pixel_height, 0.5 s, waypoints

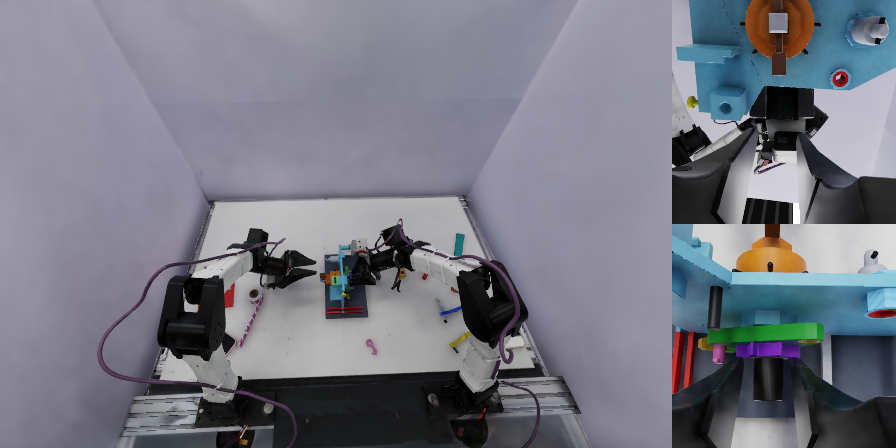R 59 791 400, -87 48 -7, -5 5 100, 37. L -78 731 396, 87 50 4, -5 1 100, 32. Camera 878, 0 79 62, 100 0 0

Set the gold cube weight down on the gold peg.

R361277090498499499499 L311269147500500500501
